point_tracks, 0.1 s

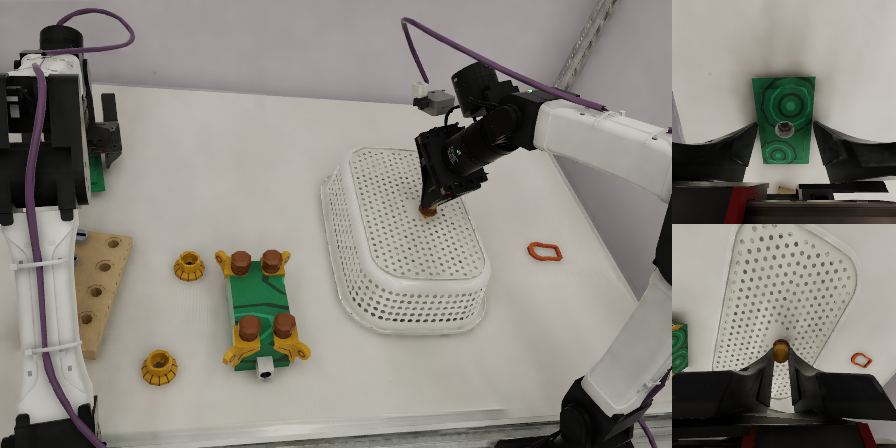R 147 -40 929, -41 23 88, 85 -25 46, 22. L -426 -105 989, -33 22 92, 93 -11 36, 90. Camera 731, 19 -68 -71
0: (479.4, 174.0, 0.823)
1: (420.5, 201.0, 0.920)
2: (441.8, 194.9, 0.939)
10: (70.1, 134.1, 0.878)
11: (111.6, 157.5, 1.008)
12: (38.9, 162.7, 0.969)

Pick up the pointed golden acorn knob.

0: (479.1, 174.6, 0.825)
1: (426.1, 200.7, 0.926)
2: (436.3, 197.7, 0.935)
10: (70.2, 134.1, 0.878)
11: (111.9, 157.5, 1.008)
12: (38.8, 162.7, 0.969)
